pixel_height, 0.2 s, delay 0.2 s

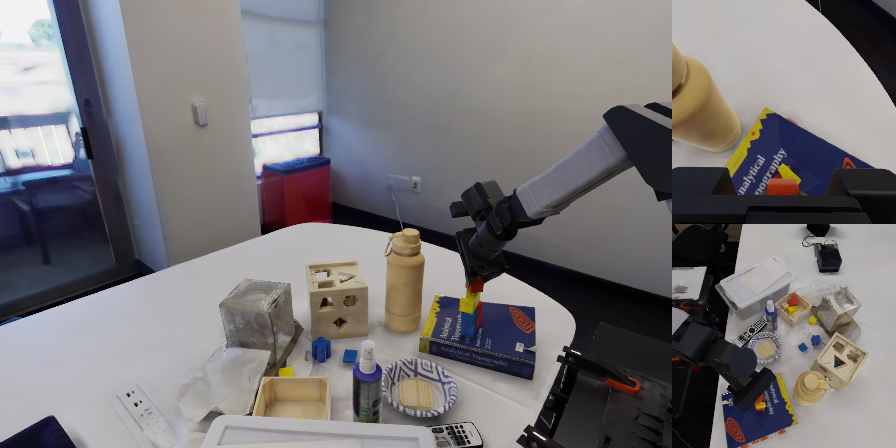R 296 446 758, -2 74 68, 99 -8 11, 26. Camera 619, -1 37 93, 100 2 0

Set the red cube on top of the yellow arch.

R475287163498500499492
